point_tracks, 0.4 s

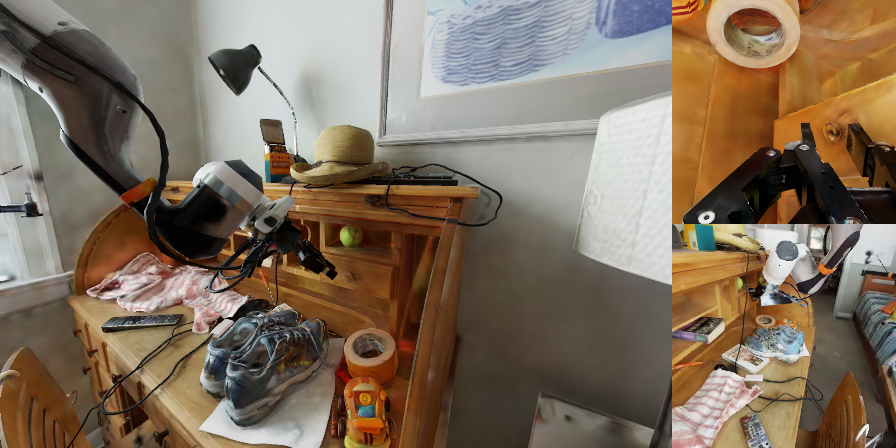R -13 113 563, 74 63 24, -15 -19 97, 31. Camera 438, 1 -98 -19
0: (291.5, 240.6, 0.535)
1: (332.1, 275.2, 0.538)
2: (329.3, 267.0, 0.588)

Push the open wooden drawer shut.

0: (267.9, 231.2, 0.487)
1: (310.1, 277.8, 0.460)
2: (309.9, 259.4, 0.565)
